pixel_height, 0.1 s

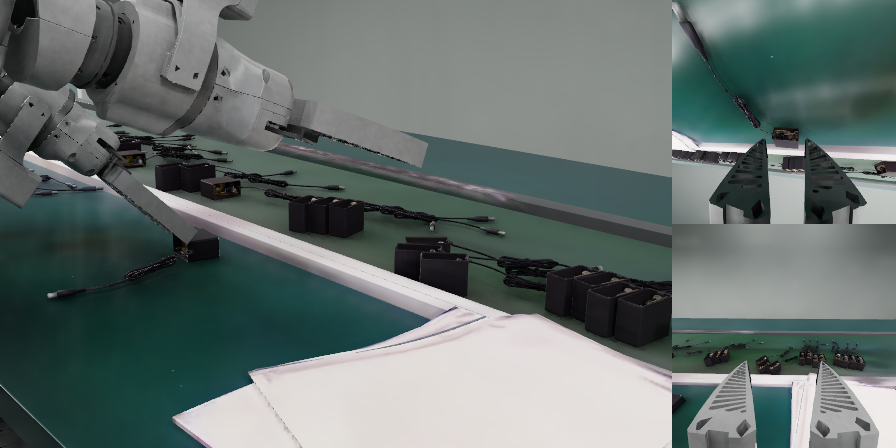R 20 120 702, 70 36 61, 66 0 -75, 119. L -190 263 955, 69 69 21, -41 12 90, 67. Camera 303, 0 26 96, 100 0 0

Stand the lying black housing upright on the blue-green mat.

L181233030500500500501
